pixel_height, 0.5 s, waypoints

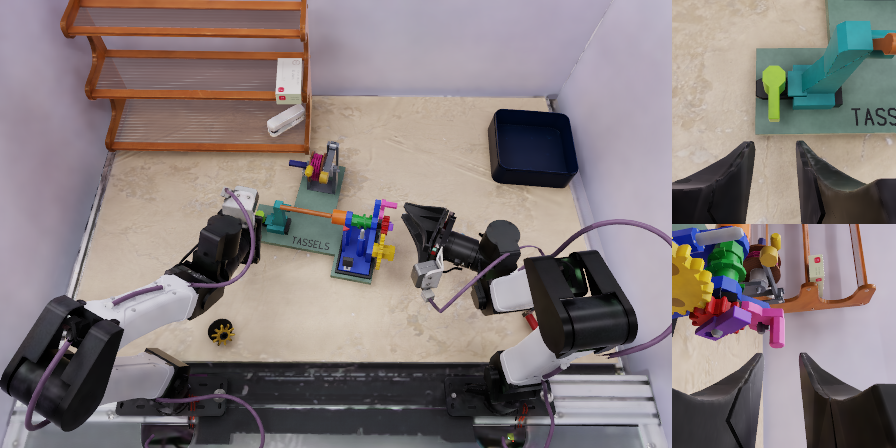R 150 819 472, -91 5 42, 3 -98 18, 26. L -168 893 467, 18 50 84, 98 -1 -21, 32. Camera 966, 1 88 48, 100 -1 0

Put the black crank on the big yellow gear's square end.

R412217144498499500501 L250234073500500500501
